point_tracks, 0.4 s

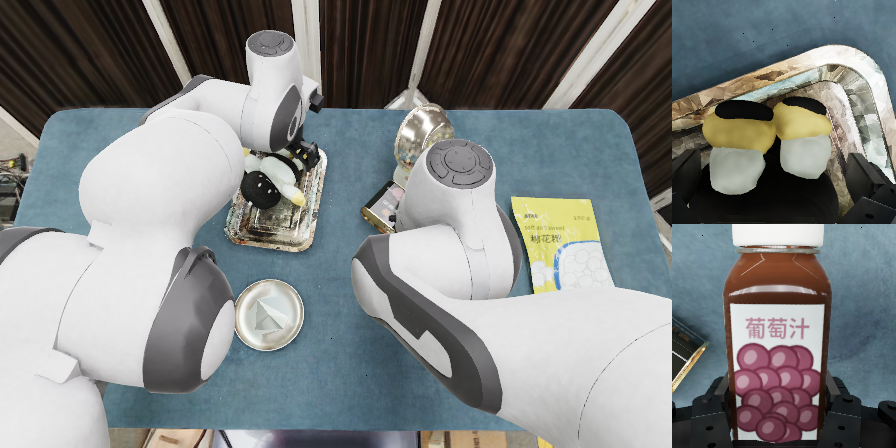R 126 58 740, -1 37 93, -7 93 -37, 45. L -103 -144 931, -2 39 92, 86 47 -19, 85. Camera 854, 1 -37 -93
0: (420.7, 232.9, 0.629)
1: (407.7, 239.5, 0.752)
2: (407.6, 275.0, 0.728)
10: (284.1, 126.4, 0.821)
11: (309.5, 169.8, 0.921)
12: (269.6, 148.8, 0.941)

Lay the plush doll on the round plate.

0: (420.7, 233.0, 0.629)
1: (407.7, 250.3, 0.745)
2: (407.7, 264.2, 0.735)
10: (286.2, 124.0, 0.832)
11: (311.6, 166.2, 0.934)
12: (272.3, 145.3, 0.953)
